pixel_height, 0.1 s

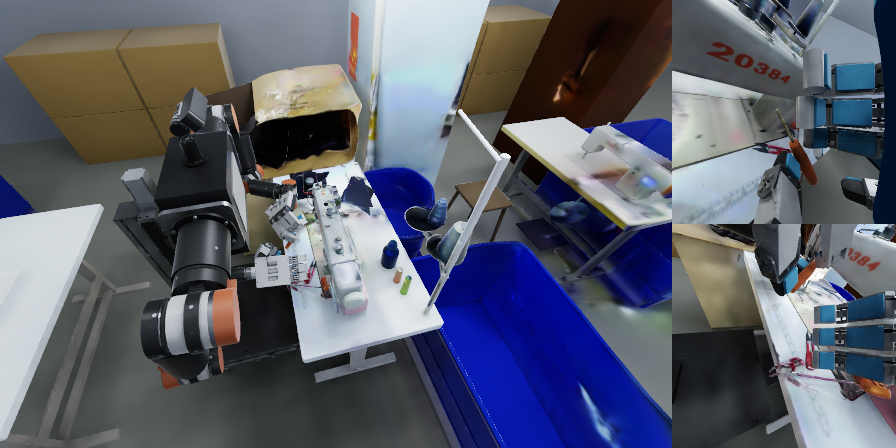R -194 906 643, -11 76 64, -88 -38 30, 39, tips -99 -64 137, -103 -116 138, -75 -130 133, -49 -146 130. L -162 884 721, 64 72 -27, 36 -59 -72, 0, tips -100 69 133, -86 94 121, -47 84 83, -23 100 72. Camera 1038, 0 74 67, 100 0 0

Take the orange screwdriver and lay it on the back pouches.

R286257132500500500504t500499500 L295233154498500507500t500499501i500501500
